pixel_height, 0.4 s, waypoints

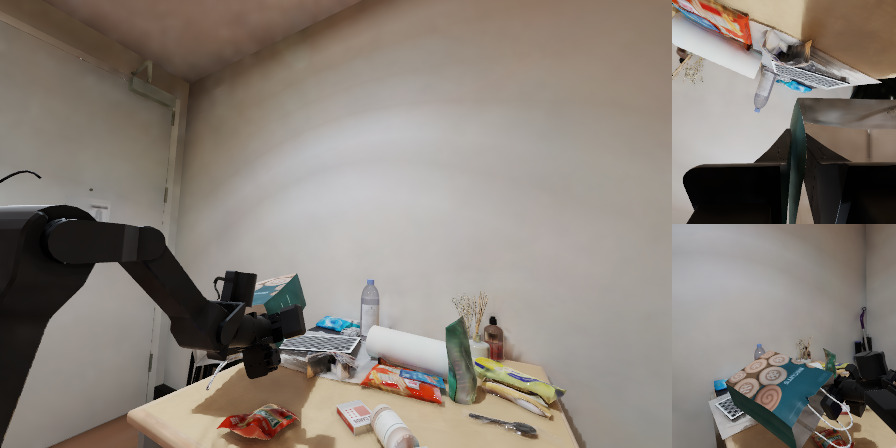R -128 190 654, 32 26 91, -91 35 23, 3. Camera 387, 0 -10 100, 100 -3 0

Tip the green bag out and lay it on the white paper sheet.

R255349143475505513497
